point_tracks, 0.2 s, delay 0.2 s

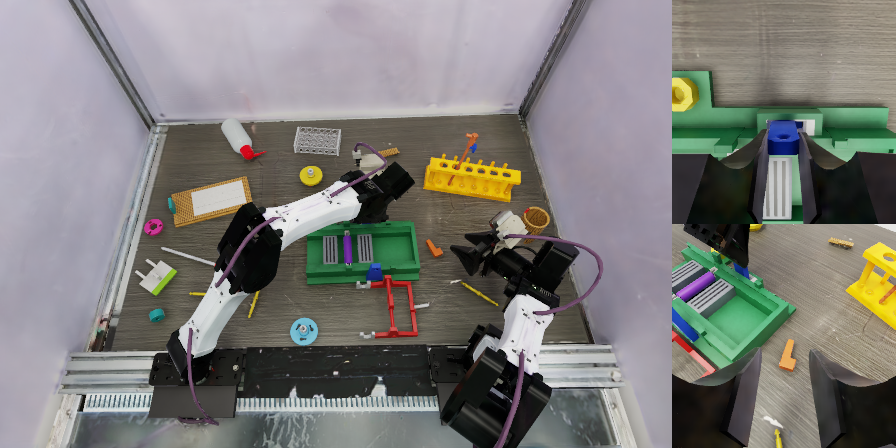R 280 40 899, -63 -56 54, 76 -58 29, 41. L 78 -26 1020, 0 -12 99, 100 -4 -1, 24. Camera 950, -3 -50 -87
0: (509.7, 276.4, 0.834)
1: (453.6, 250.4, 0.890)
2: (472.2, 234.1, 0.908)
10: (371.1, 218.8, 0.901)
11: (376.0, 213.2, 1.020)
12: (358.5, 214.0, 1.020)

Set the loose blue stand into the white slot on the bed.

0: (509.7, 276.5, 0.834)
1: (453.5, 250.6, 0.890)
2: (472.2, 234.2, 0.908)
10: (379.7, 217.3, 0.885)
11: (384.7, 210.6, 1.002)
12: (372.5, 211.5, 1.005)
